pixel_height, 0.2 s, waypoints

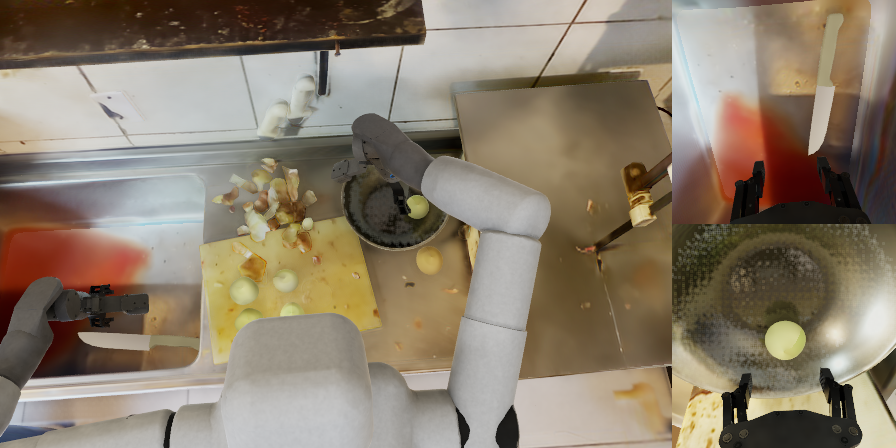R 167 1095 493, 35 93 2, 10 -6 99, 71. L -524 1193 254, -1 98 20, 6 20 -98, 55. Camera 1476, 0 93 36, 100 0 0

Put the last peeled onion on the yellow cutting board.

R411197365500500500501 L109306282500500500501
